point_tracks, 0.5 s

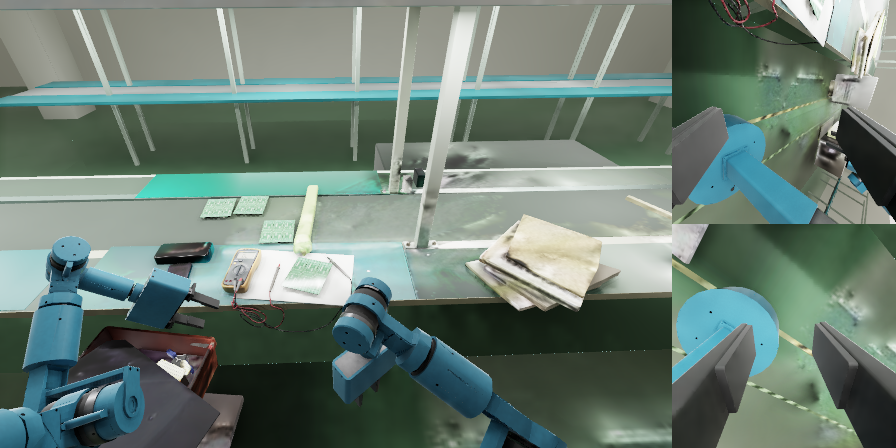R 62 353 673, 1 82 58, 78 -37 51, 39. L -318 220 786, 78 42 47, 60 -71 -37, 72. Base. Camera 773, -1 -81 -58
0: (368.1, 358.9, 0.604)
1: (355.2, 400.7, 0.658)
2: (375.6, 383.0, 0.688)
10: (155.4, 298.5, 0.729)
11: (215.0, 301.9, 0.769)
12: (198.0, 324.6, 0.803)
base: (0.000, 0.000, 0.000)

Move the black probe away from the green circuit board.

0: (368.1, 359.1, 0.604)
1: (355.3, 400.6, 0.658)
2: (375.4, 383.3, 0.687)
10: (155.3, 298.5, 0.729)
11: (215.0, 302.0, 0.769)
12: (198.0, 324.6, 0.803)
base: (0.024, 0.007, -0.008)
